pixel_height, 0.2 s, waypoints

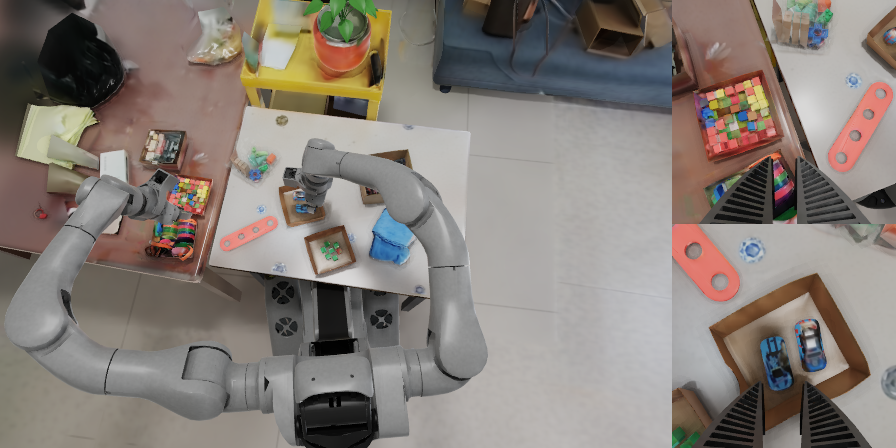R -87 1282 487, -10 99 2, 23 1 97, 40. L -465 1178 422, 12 97 22, 88 0 -47, 22. Camera 1329, -1 95 31, 100 1 0

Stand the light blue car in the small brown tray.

R312203064500500501501 L185213151
